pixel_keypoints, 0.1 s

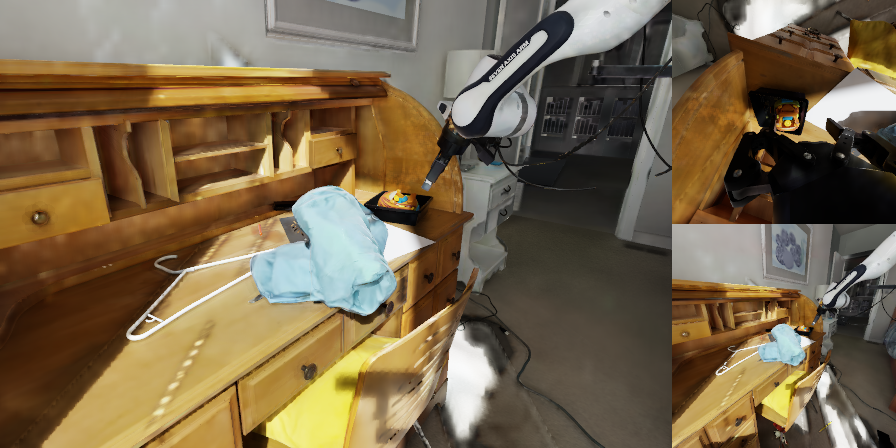R 254 -116 1041, -27 67 69, -45 55 -71, 84. Camera 390, -1 -94 -34

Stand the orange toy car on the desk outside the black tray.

R609387525592423523583451525
